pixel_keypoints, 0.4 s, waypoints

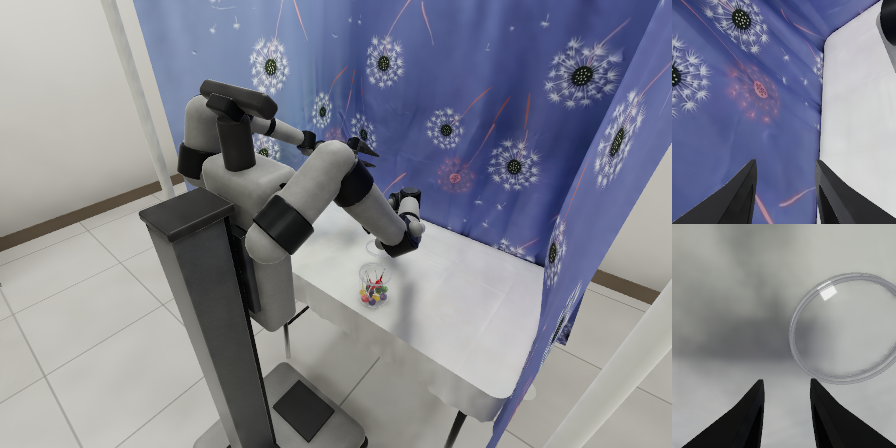R 193 64 1220, -1 83 56, -39 -52 76, 29. L 134 -224 1192, 95 33 3, -32 94 -9, 37. Camera 814, 0 -83 -56

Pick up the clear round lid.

R554504526555549526548538525 L506389500535414501539396500
